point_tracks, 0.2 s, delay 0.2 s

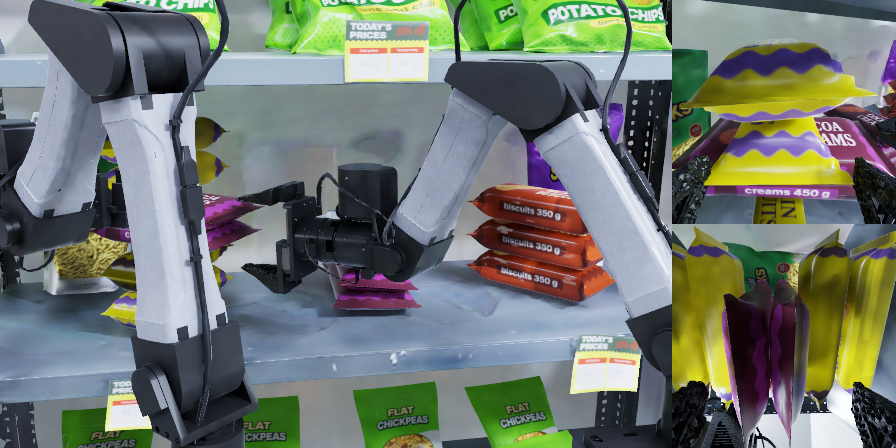R -119 12 1001, -89 -7 45, 3 98 22, 94. L -280 -49 944, 41 -22 89, 91 10 -39, 93. Camera 396, 0 -97 -24
0: (326.6, 240.4, 0.947)
1: (246.3, 192.0, 0.989)
2: (251.0, 273.2, 1.013)
10: (47.6, 203.9, 0.838)
11: (154.0, 189.5, 0.922)
12: (83.9, 182.1, 0.966)

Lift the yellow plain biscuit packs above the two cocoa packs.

0: (316.1, 240.0, 0.953)
1: (236.5, 192.4, 0.995)
2: (242.0, 273.2, 1.020)
10: (74.4, 203.4, 0.882)
11: (171.6, 188.6, 0.970)
12: (101.1, 182.4, 1.011)
